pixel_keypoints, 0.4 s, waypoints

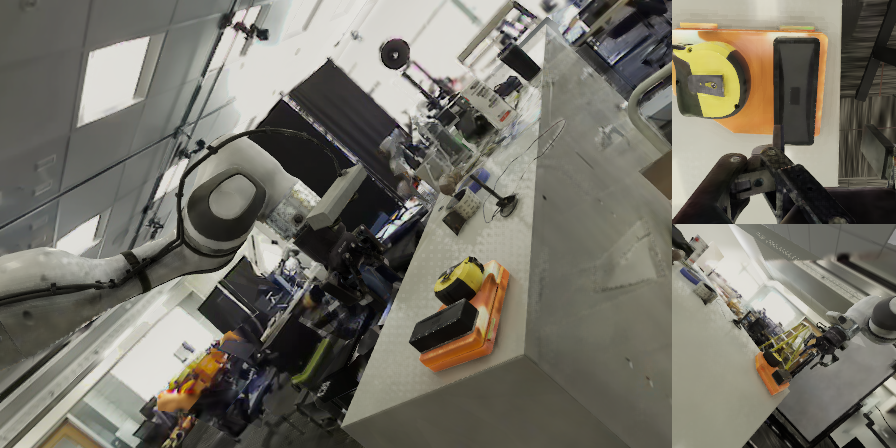R 80 107 663, 76 64 10, -40 59 -70, 60. Camera 345, -75 -65 -7

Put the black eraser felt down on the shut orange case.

R493529499558575501540630496
